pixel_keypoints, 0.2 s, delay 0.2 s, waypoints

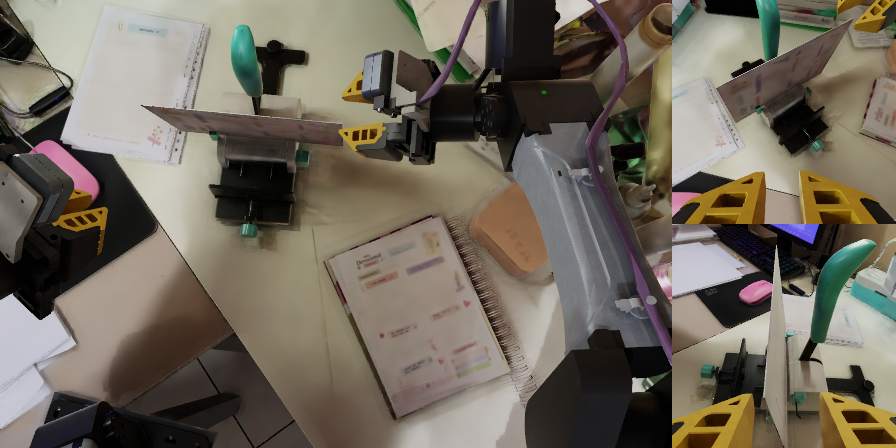R 16 -115 612, -93 -5 37, 9 -99 9, 31. L -223 -12 521, 53 -47 71, 77 62 -16, 13. Camera 758, 0 -23 -97

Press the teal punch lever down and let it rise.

R690329450565359456569308455 L132586499265495500243464499
